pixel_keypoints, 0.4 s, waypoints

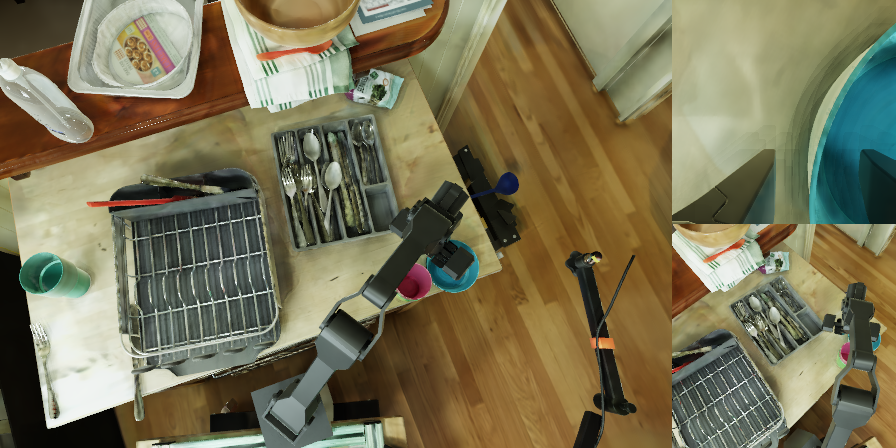R 220 60 1076, 27 27 92, 72 58 -38, 28. Camera 1086, 0 -29 -96

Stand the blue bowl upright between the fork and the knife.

R591519499589530498603547500
